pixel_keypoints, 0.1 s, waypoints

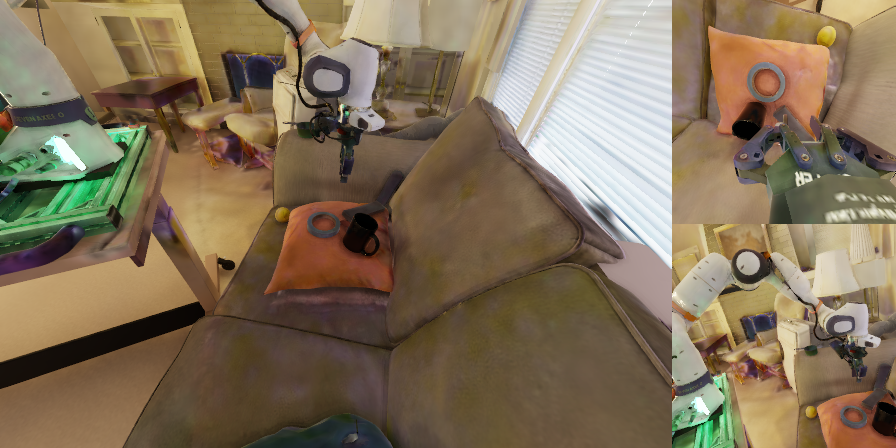R 23 -154 780, -12 76 64, -4 -65 76, 45. Camera 685, 1 -74 -68

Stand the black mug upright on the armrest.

R530401458524462470520447460
